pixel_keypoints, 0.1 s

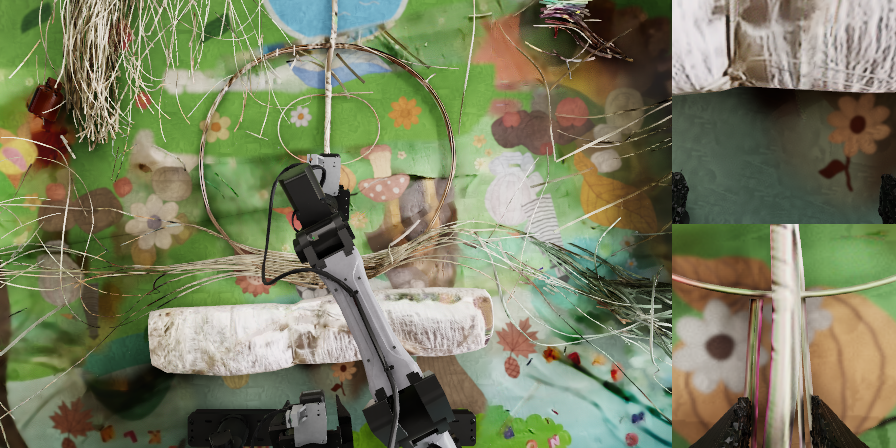R -24 -70 704, 1 -41 91, 100 3 0, 31. L -45 348 630, -5 -34 94, 99 -10 2, 94. Camera 722, 0 1 -100

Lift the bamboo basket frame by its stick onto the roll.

R486483498484451498494452498 L476861500
